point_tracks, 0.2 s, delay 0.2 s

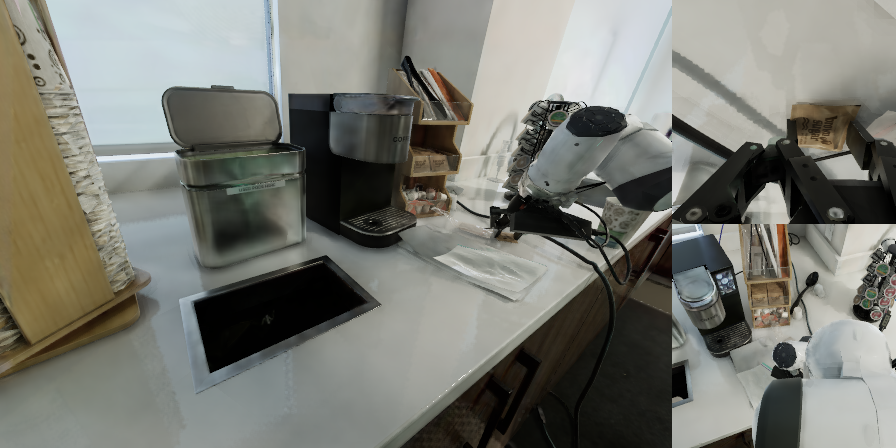R 447 27 705, 11 55 83, -96 -15 23, 44. Camera 316, 4 -91 -42
0: (528.7, 206.5, 0.605)
1: (520.4, 236.1, 0.697)
2: (493.2, 232.3, 0.712)

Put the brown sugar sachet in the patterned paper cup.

0: (542.5, 184.5, 0.579)
1: (531.1, 219.6, 0.669)
2: (507.5, 218.7, 0.678)
